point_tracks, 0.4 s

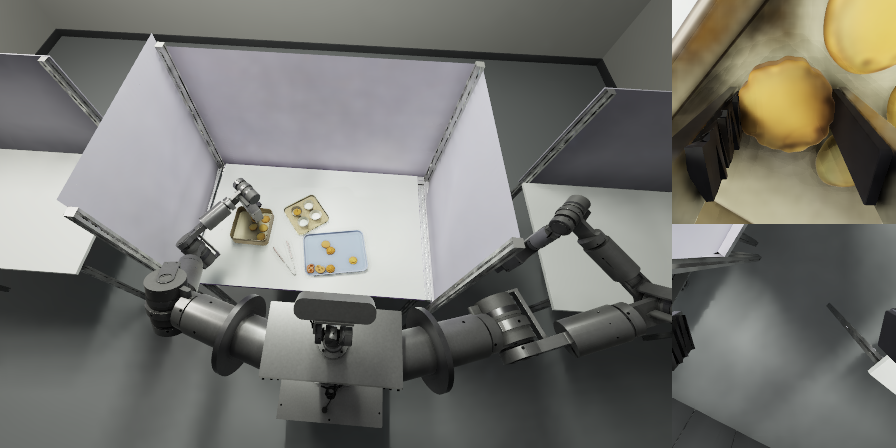R 625 138 1125, -1 45 90, 81 -52 26, 96. L -418 -36 1595, -1 46 89, 63 70 -35, 42. Camera 1428, 1 -46 -89
0: (525.6, 249.5, 1.017)
1: (496.6, 270.7, 1.109)
2: (517.8, 253.0, 1.140)
10: (249.5, 205.3, 1.489)
11: (258.3, 221.3, 1.585)
12: (251.9, 213.0, 1.606)

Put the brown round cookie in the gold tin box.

10: (249.5, 205.4, 1.489)
11: (259.1, 222.4, 1.583)
12: (251.2, 212.1, 1.610)
